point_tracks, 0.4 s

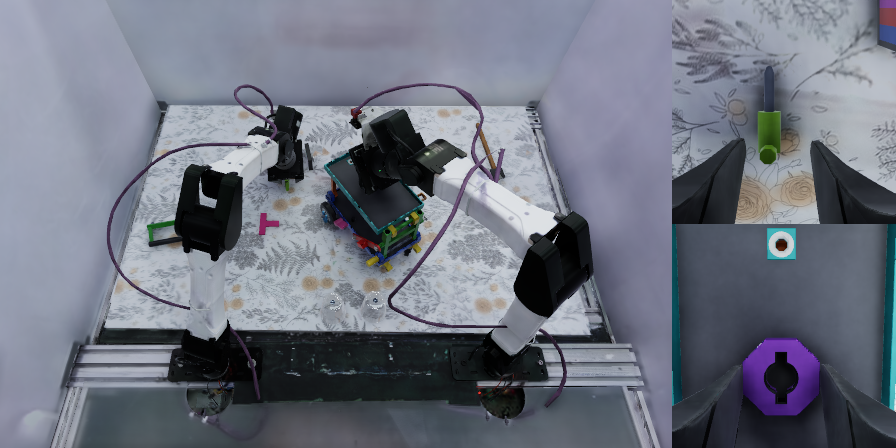R 74 -104 920, -37 -16 91, 84 -47 26, 42. L -128 -125 1113, -2 2 100, 100 -6 2, 36. Camera 937, -1 -50 -86
0: (397.4, 180.0, 0.810)
1: (358.1, 183.0, 0.912)
2: (381.1, 170.6, 0.928)
10: (283.1, 170.4, 0.993)
11: (298.3, 176.6, 1.113)
12: (277.3, 177.7, 1.112)

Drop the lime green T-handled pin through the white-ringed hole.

0: (397.5, 180.0, 0.810)
1: (366.0, 178.8, 0.917)
2: (373.4, 174.8, 0.922)
10: (283.1, 173.3, 1.006)
11: (297.9, 179.6, 1.127)
12: (277.0, 180.8, 1.125)
